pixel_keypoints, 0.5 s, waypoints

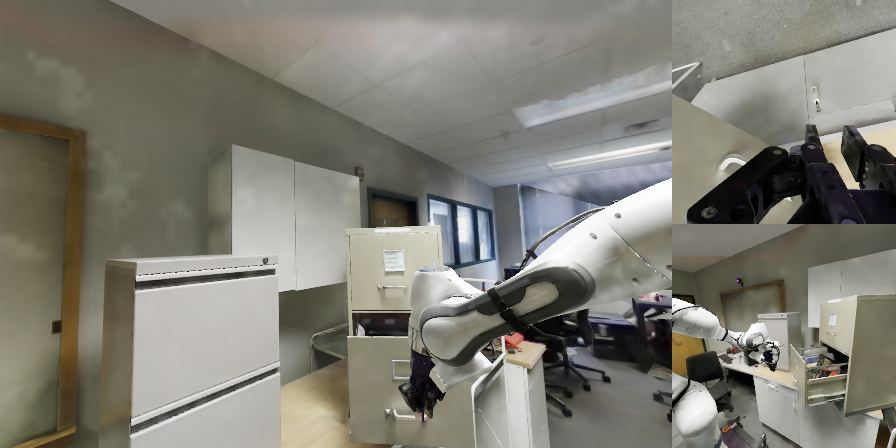R 200 435 618, -2 99 13, -90 4 -43, 23. Camera 704, -3 -100 8

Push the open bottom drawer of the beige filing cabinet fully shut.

R579720626578763659571764687
